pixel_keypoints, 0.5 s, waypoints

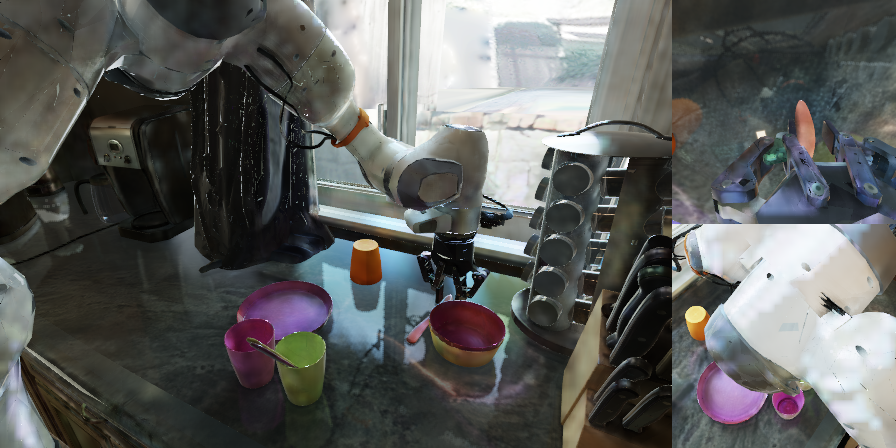R 227 154 722, 6 91 41, 75 24 -62, 37. Camera 457, -4 -91 -41

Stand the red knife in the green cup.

R615536501597606499623623499
